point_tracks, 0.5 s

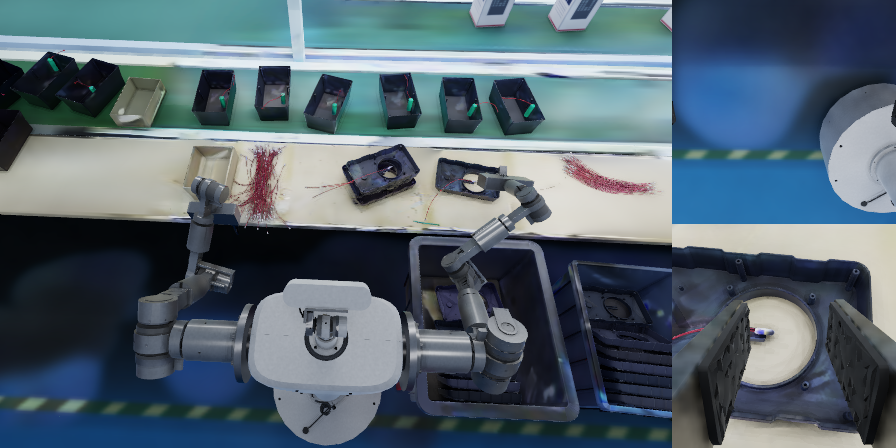R 607 -186 1449, 5 -31 95, 100 9 -3, 32. L -435 23 1447, -2 46 89, 100 5 -1, 94. Camera 1324, 1 -46 -89
0: (503.4, 182.4, 1.335)
1: (485.1, 175.7, 1.450)
2: (498.6, 176.8, 1.448)
10: (215.7, 215.1, 1.340)
11: (238.7, 230.6, 1.446)
12: (209.5, 229.2, 1.447)

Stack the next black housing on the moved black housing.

0: (439.6, 158.0, 1.343)
1: (417.4, 156.8, 1.450)
2: (429.0, 153.0, 1.459)
10: (215.6, 215.1, 1.340)
11: (238.6, 230.6, 1.446)
12: (209.4, 229.2, 1.447)
